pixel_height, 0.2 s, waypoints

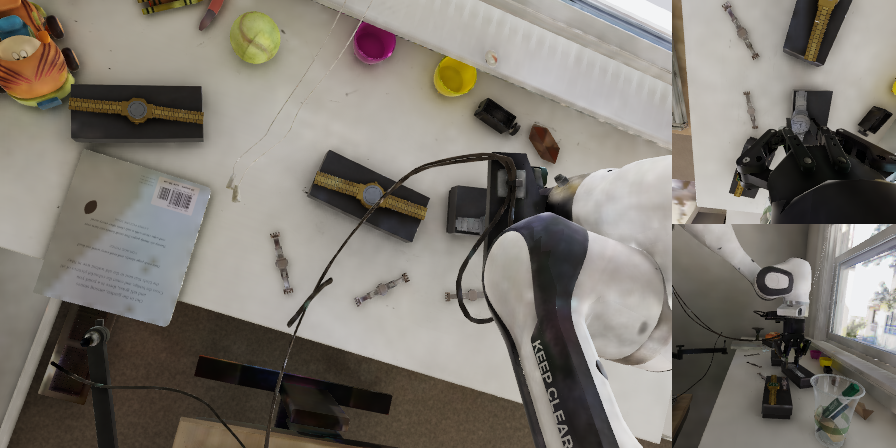R 366 662 50, 0 100 1, 7 -1 100, 38. Camera 709, 21 98 7, 98 -21 0

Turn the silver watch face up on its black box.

R501224051499499500462
